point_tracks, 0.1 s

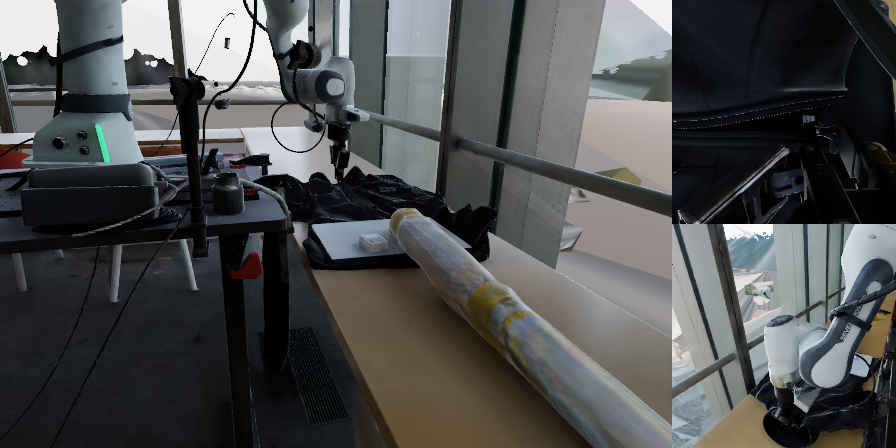R 9 -152 1390, -2 95 32, -25 -31 92, 20. Camera 357, 1 -95 -32
0: (339.7, 137.1, 1.352)
1: (340.6, 177.0, 1.372)
2: (337.4, 174.3, 1.409)

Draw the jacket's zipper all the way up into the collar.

0: (340.8, 137.5, 1.353)
1: (341.0, 176.7, 1.383)
2: (339.4, 175.4, 1.401)
